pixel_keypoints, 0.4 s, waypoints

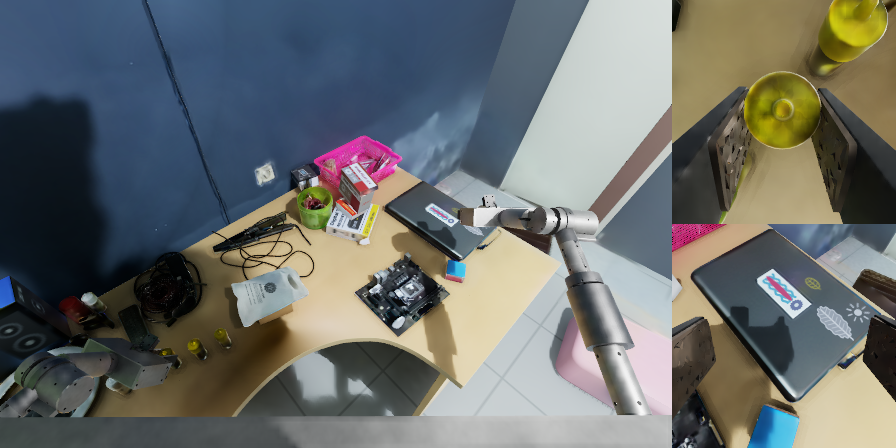R 397 -26 912, 0 -7 100, 100 -1 0, 78. L -412 323 773, 18 32 93, 92 27 -27, 29. Base. Camera 862, 0 -69 -73

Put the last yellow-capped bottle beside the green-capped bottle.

R659489500 L294705510338703511326695507 B500500500
